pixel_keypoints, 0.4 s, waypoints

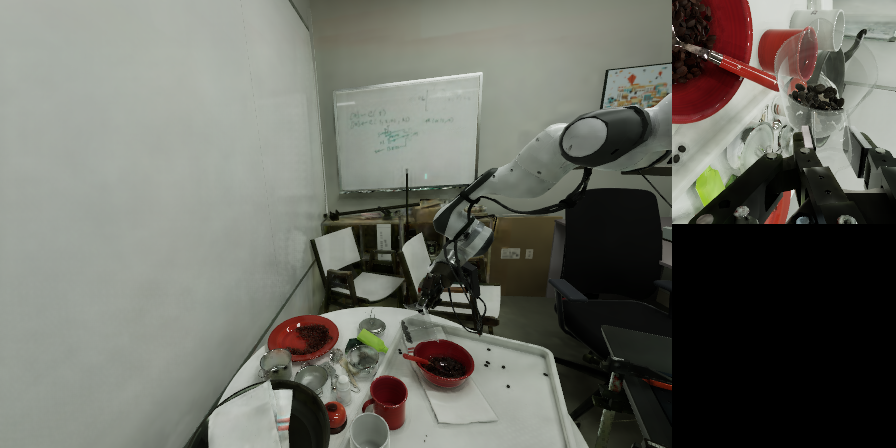R 255 251 804, -64 63 -44, -38 -75 -54, 25. Camera 647, -7 -97 -24

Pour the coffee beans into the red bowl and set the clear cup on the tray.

R607592496585633493586629504
